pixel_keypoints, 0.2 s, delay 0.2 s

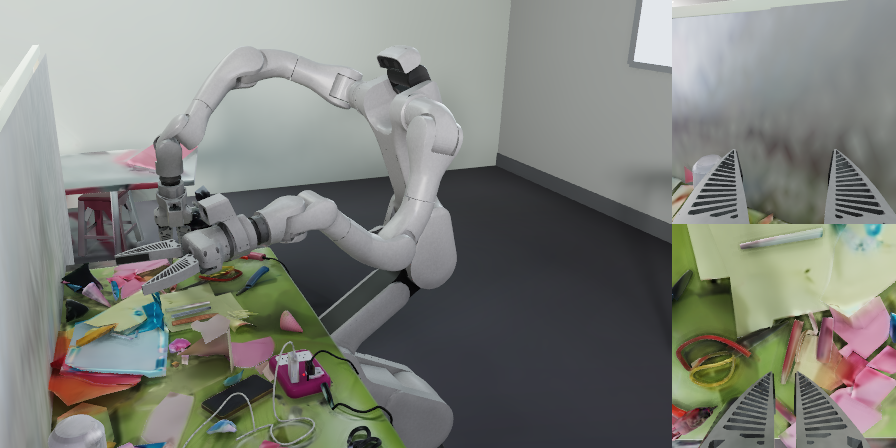R -459 99 1907, -4 89 45, -95 11 -30, 27. L -364 89 1190, -80 30 -51, -60 -35 72, 119. Base. Camera 821, 0 -94 -34

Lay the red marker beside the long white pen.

R338499504351553503332555505 L360541500286551500314597500 B500500500
